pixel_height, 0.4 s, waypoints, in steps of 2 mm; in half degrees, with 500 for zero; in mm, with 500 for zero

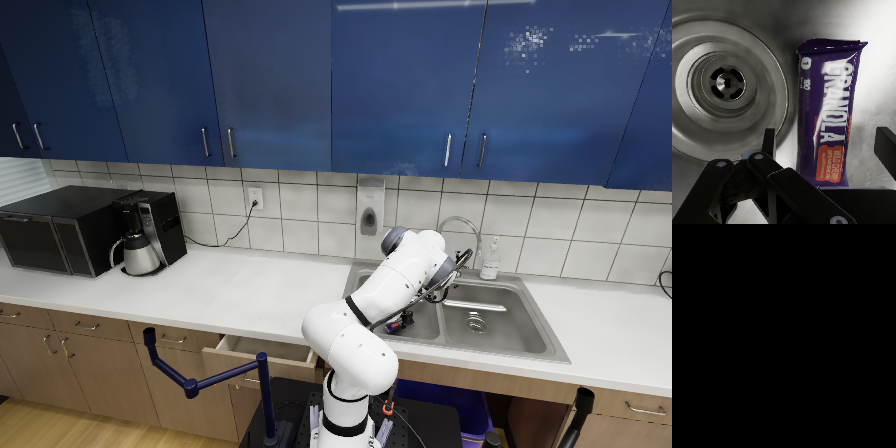R 282 990 1166, -2 100 -1, 42 0 -91, 75. Camera 1069, 0 40 92, 100 0 0

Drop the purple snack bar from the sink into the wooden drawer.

R399323038500502498499
